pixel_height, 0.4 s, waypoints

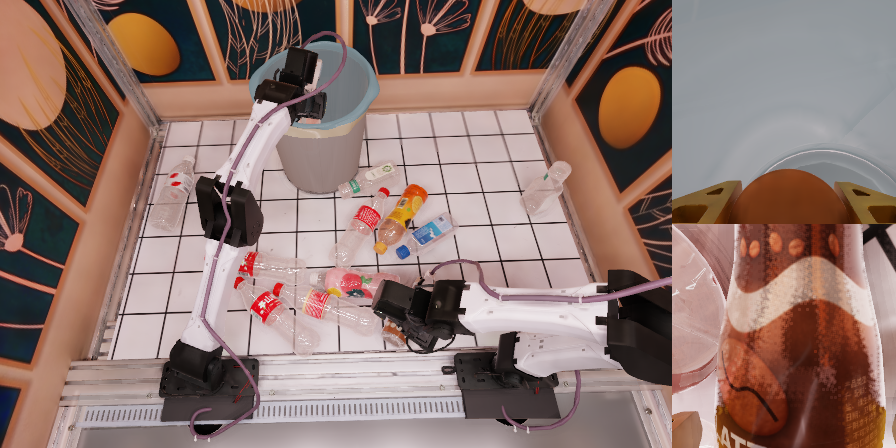R 123 822 211, -15 97 19, 81 23 -54, 81. L -84 678 724, 8 70 71, 98 7 -18, 38. Camera 855, -2 87 49, 100 2 0

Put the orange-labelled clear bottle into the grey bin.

R405324029497499495476 L309106172498498502521
